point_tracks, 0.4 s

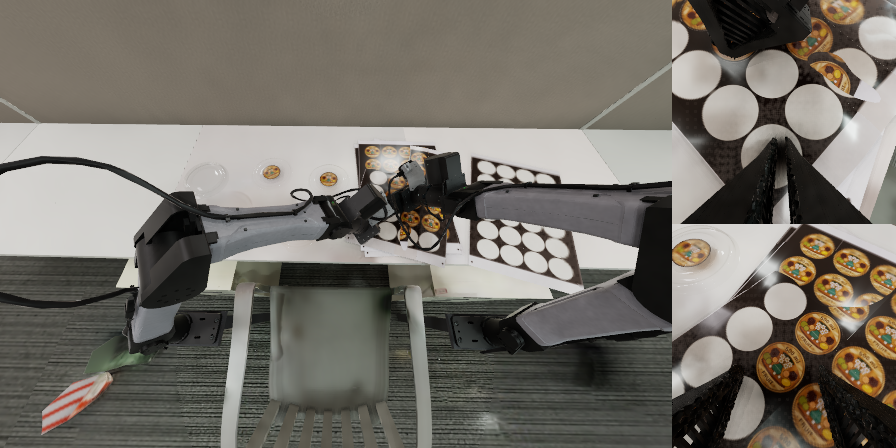R 205 -98 618, -34 -18 92, 85 -48 22, 79. L 109 5 591, 50 7 86, 49 80 -35, 11. Camera 562, 0 -40 -91
0: (427.0, 195.7, 0.507)
1: (386.4, 201.0, 0.607)
2: (409.9, 187.7, 0.629)
10: (354.8, 222.6, 0.487)
11: (373.4, 229.7, 0.585)
12: (367.9, 221.7, 0.596)

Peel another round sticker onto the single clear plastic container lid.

0: (424.6, 199.2, 0.522)
1: (385.3, 203.9, 0.622)
2: (408.4, 190.7, 0.644)
10: (354.4, 223.3, 0.490)
11: (372.6, 230.4, 0.588)
12: (367.1, 222.6, 0.599)
